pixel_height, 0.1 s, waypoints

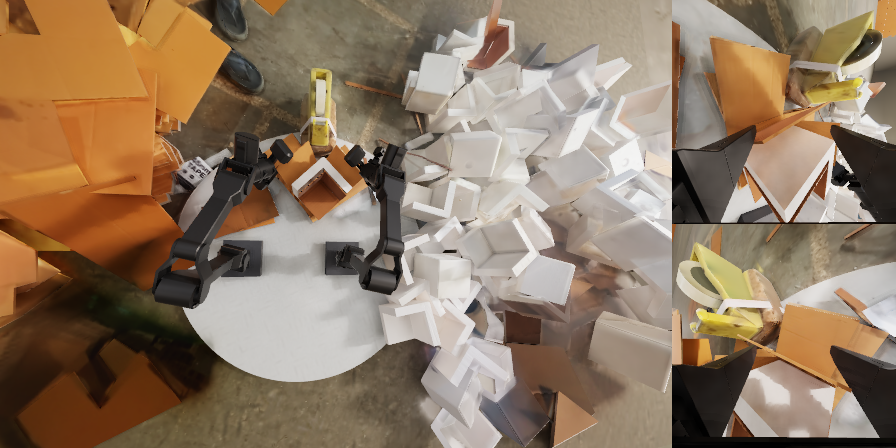R 209 689 282, -26 78 57, 73 54 -41, 86. L -54 685 267, 52 69 50, 56 -72 41, 86. Camera 867, 19 98 8, 98 -19 0

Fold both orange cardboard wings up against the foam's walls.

R351171191499503504501 L292170195499504501499
